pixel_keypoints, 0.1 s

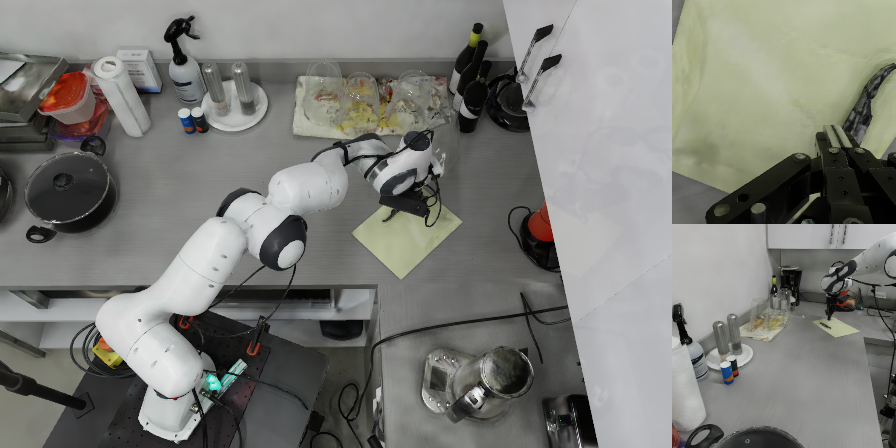R 210 -50 1616, 3 47 88, -93 -32 20, 1. Camera 1474, 0 -45 -89

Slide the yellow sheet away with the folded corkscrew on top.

R577450493576481495573480493
